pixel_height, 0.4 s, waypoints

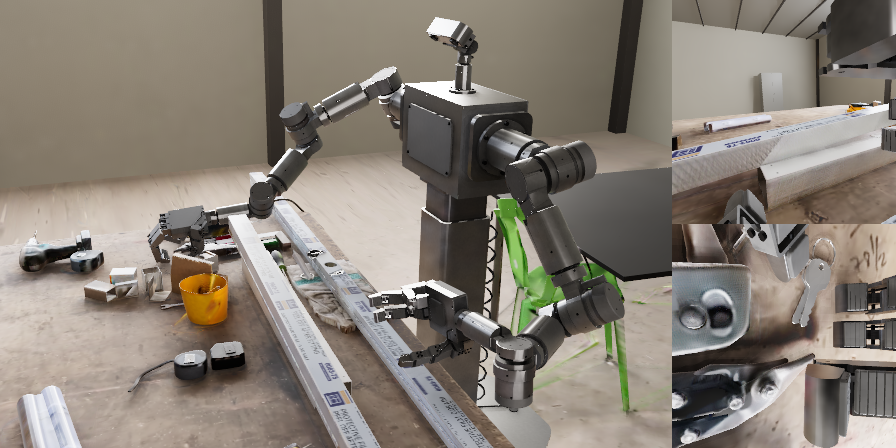R -460 851 2041, -11 99 0, 96 11 -25, 34, tips -59 -69 134, -67 -110 133, -43 -128 132, -6 -90 64. L 115 731 1373, -88 36 -32, -44 -32 84, 129, tips -62 47 146, -94 192 126, -74 219 119, -11 105 32. Camera 861, 0 34 94, 100 0 0

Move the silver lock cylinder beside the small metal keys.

R176260006499500500493t500496496i502505496m502505496r500500500 L393332130500500500500t500500500i500500500
